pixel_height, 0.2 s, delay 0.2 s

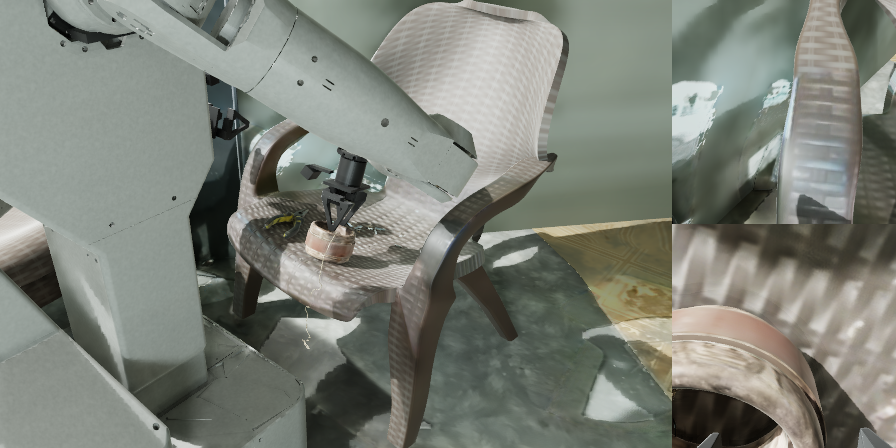R 1 694 1177, -24 94 -25, 43 33 84, 50. L -240 536 1371, 61 33 72, 76 0 -65, 89. Camera 808, 0 51 86, 100 0 0

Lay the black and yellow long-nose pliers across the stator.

R339196162515469504502
